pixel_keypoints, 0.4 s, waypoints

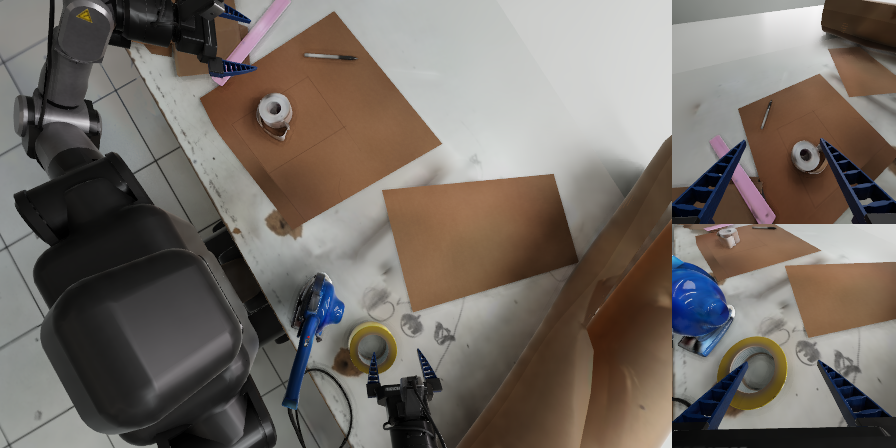R 145 314 826, -6 -66 75, 100 -8 2, 101. L -187 -380 736, 81 -7 58, 14 99 -7, 101. Camera 933, 0 -7 -100

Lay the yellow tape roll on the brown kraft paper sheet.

R568774513532698509582691509
